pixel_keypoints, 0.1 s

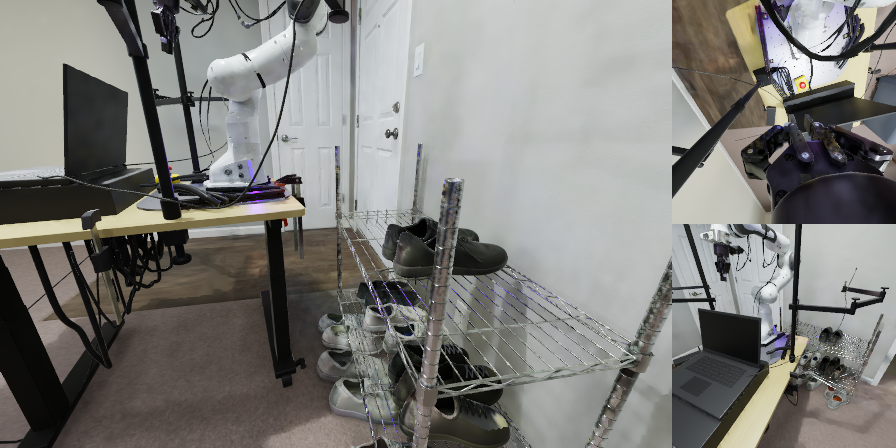R -578 -598 885, -19 93 31, 7 33 -94, 21. Camera 217, -1 -94 -33

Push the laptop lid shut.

R328223518320278491318277513
